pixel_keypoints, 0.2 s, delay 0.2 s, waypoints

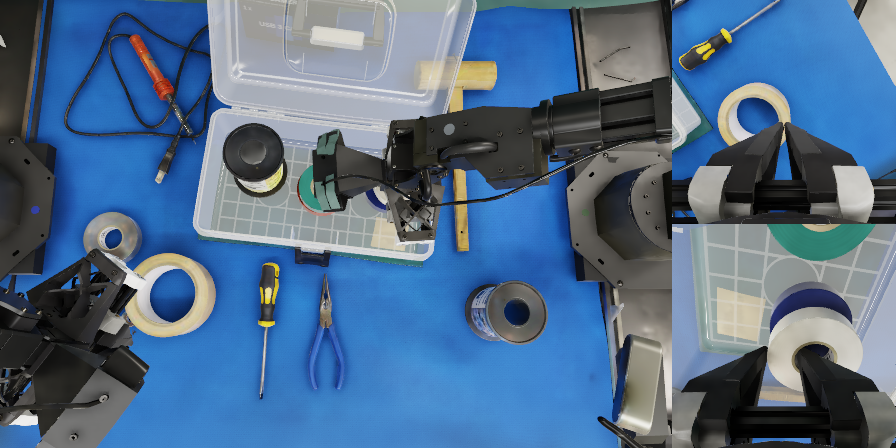R 91 -36 639, -1 18 98, -5 -98 18, 23. L -220 124 470, 20 34 92, -57 80 -17, 0. Camera 669, 5 -19 -98

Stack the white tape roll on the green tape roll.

R543410427530464444530441438 L193656501281691501294667501
